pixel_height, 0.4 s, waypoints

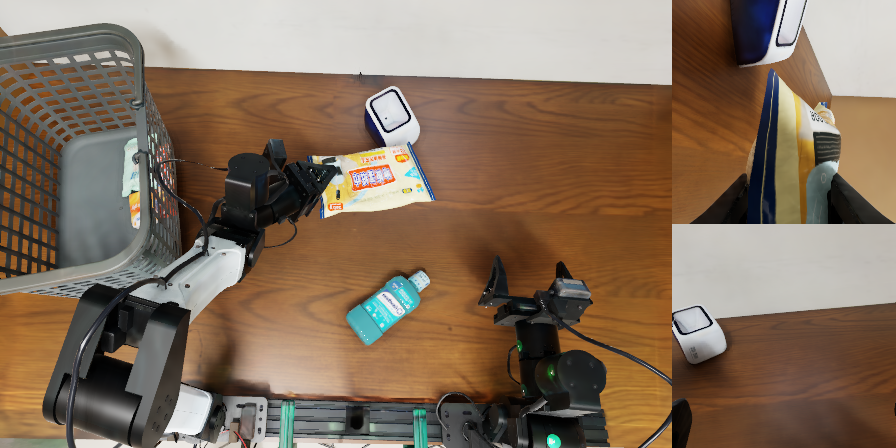R 313 630 165, 9 9 99, 100 3 -9, 97. L -6 659 335, 71 38 59, 37 -92 15, 35. Camera 819, 1 94 35, 100 -1 0

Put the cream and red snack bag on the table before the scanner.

R528267189500500500500 L347203091500524497465
